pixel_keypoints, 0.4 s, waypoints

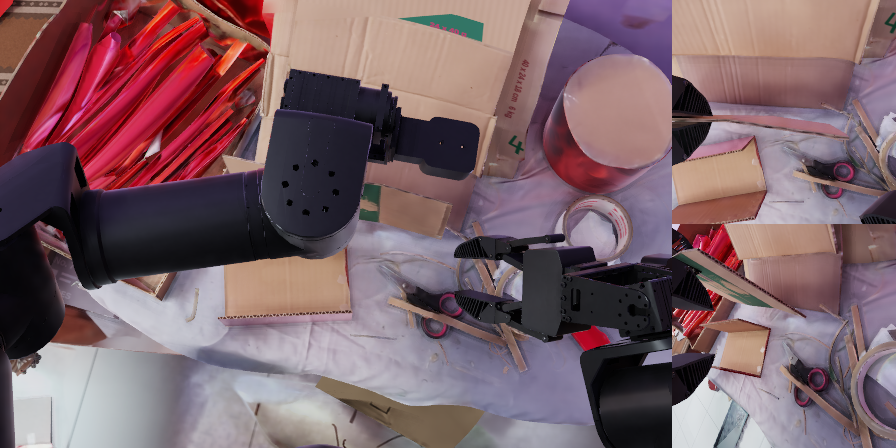R 137 53 1009, -63 -7 77, 1 99 10, 35. L 6 -42 1045, 1 24 97, -17 96 -24, 3. Camera 1177, 0 -20 -98

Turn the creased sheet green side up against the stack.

R674593501604555519607639510 L506387523504462519508420521
